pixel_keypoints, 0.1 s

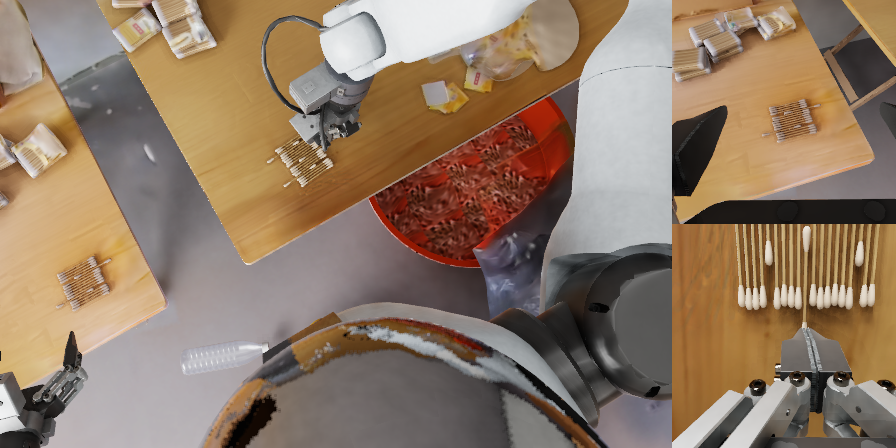R -13 -149 1050, -14 31 94, -59 -79 18, 2. L -401 158 789, -21 -67 71, 97 -24 5, 98. Camera 1006, 0 -21 -98

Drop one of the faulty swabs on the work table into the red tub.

R502323492495378494490368493
